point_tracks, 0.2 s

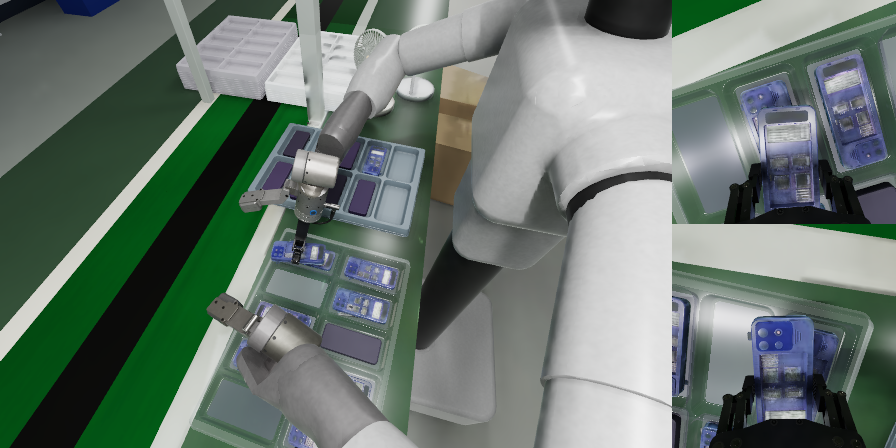R -92 62 748, -22 63 75, 9 -75 65, 55. L -126 261 611, -25 43 87, 53 -69 50, 55. Camera 714, 0 -58 -81
0: (304.9, 217.7, 0.658)
1: (295.2, 262.5, 0.724)
2: (300.4, 237.6, 0.773)
10: (277.0, 351.6, 0.507)
11: (283.6, 339.7, 0.630)
12: (259.6, 373.9, 0.593)

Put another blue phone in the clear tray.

0: (304.1, 227.5, 0.646)
1: (295.4, 264.4, 0.725)
2: (299.0, 252.7, 0.748)
10: (264.1, 369.6, 0.492)
11: (264.9, 364.2, 0.603)
12: (254.4, 381.6, 0.585)
